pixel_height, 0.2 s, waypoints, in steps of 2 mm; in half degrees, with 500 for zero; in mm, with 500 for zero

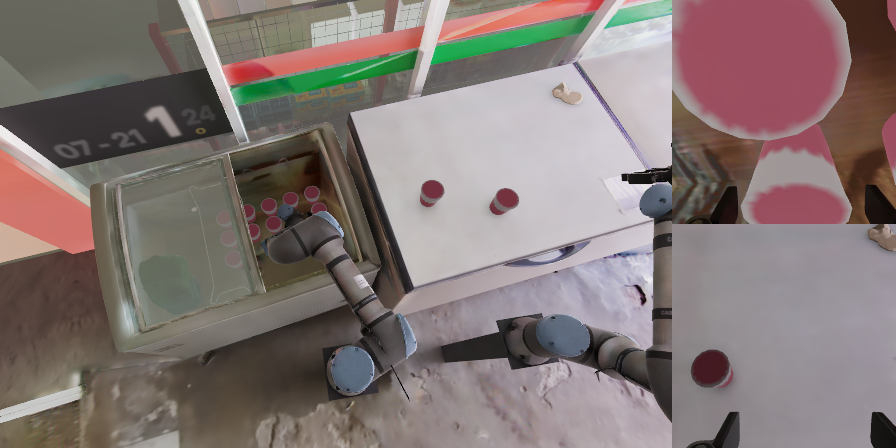R 838 868 507, -11 86 49, 98 2 19, 87. L -92 1743 680, 45 89 5, -16 2 99, 87. Camera 1839, 0 92 38, 100 0 0

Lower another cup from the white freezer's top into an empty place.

R637174486500500499501 L320228093500500500501
